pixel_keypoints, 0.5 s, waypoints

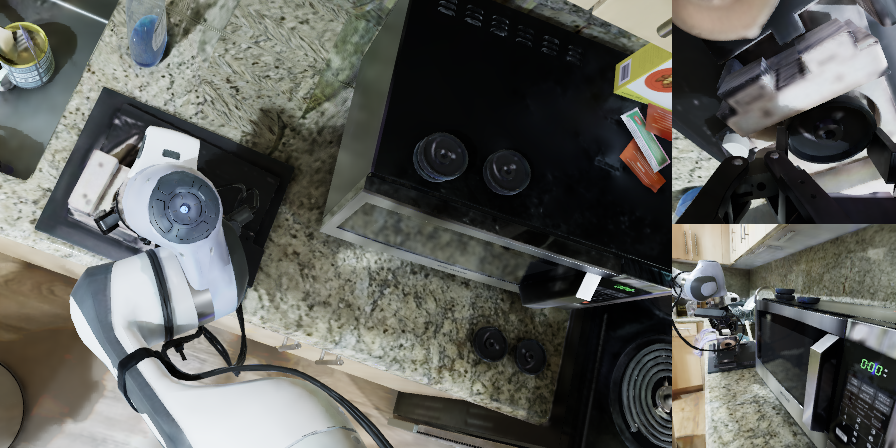R -291 -40 900, -42 -8 90, -78 54 -32, 60. Camera 1006, 24 -21 -95

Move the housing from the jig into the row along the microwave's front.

R346495422344468425317487439
